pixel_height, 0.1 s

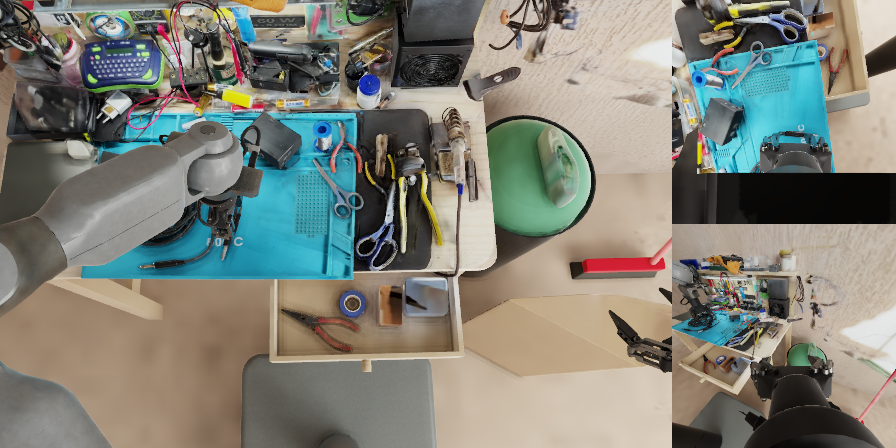R 464 865 129, -32 58 75, 92 -1 39, 89. L -192 1022 308, 0 100 -1, -18 -1 -98, 61. Camera 1074, 0 96 28, 100 0 0

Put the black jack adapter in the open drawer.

L234218059501501500459
